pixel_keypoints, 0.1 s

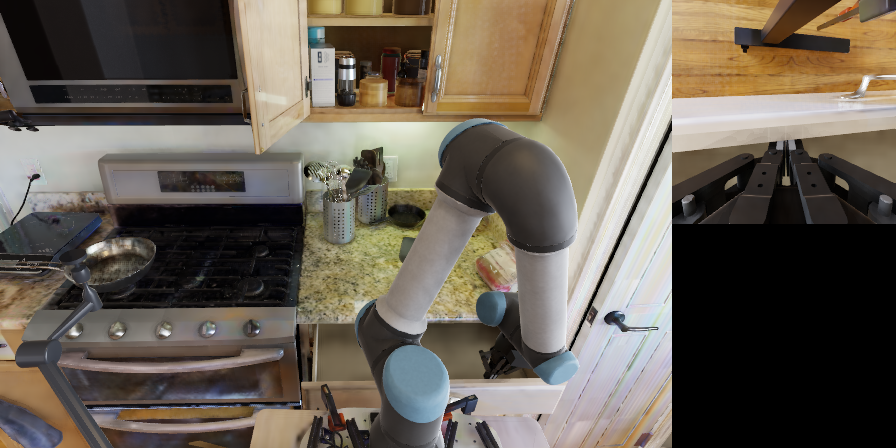R 411 404 1027, -26 83 50, -97 -21 -15, 1. Camera 820, 0 -86 -52

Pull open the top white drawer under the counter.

R675682498656728497651727498
